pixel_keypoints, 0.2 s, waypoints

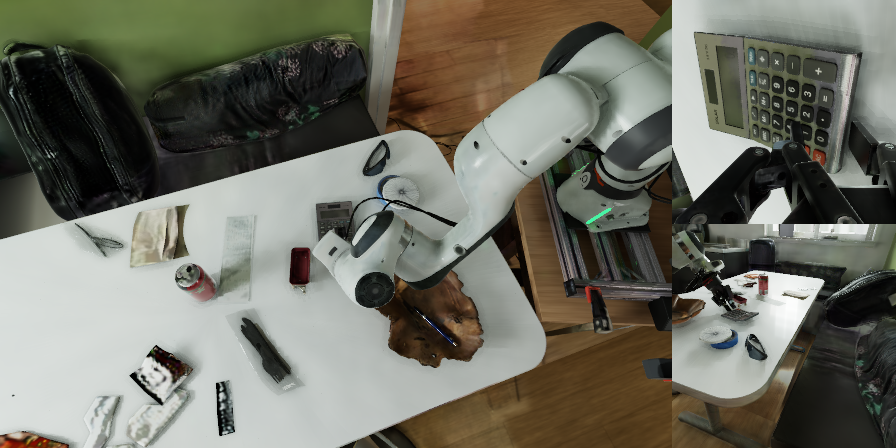R -2 62 925, -20 -15 97, 8 98 17, 41. Camera 878, 0 -45 -89

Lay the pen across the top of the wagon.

R514554457501516460504555464
